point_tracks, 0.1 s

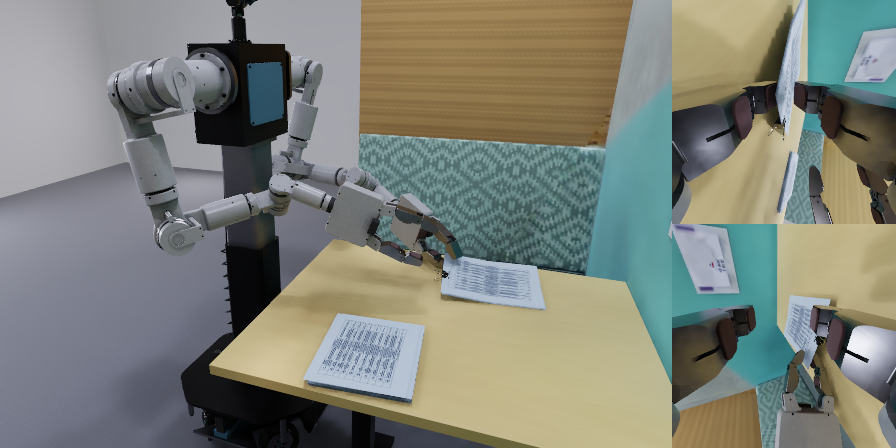R 253 56 1349, 92 39 -6, -32 84 43, 96. L 373 118 1512, 55 59 -60, 17 -78 -61, 29. Base. Head 6 52. Camera 672, 0 -94 -34
0: (386.8, 227.6, 1.357)
1: (435.3, 226.8, 1.324)
2: (418.5, 261.0, 1.374)
10: (430.0, 238.4, 1.584)
11: (458.0, 255.9, 1.498)
12: (453.0, 267.2, 1.527)
base: (0.000, 0.000, 0.000)
head: (0.101, 0.900)

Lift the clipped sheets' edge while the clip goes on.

0: (385.9, 224.9, 1.334)
1: (435.5, 223.1, 1.301)
2: (417.8, 259.5, 1.353)
10: (431.4, 234.4, 1.574)
11: (460.4, 252.1, 1.485)
12: (451.2, 267.8, 1.533)
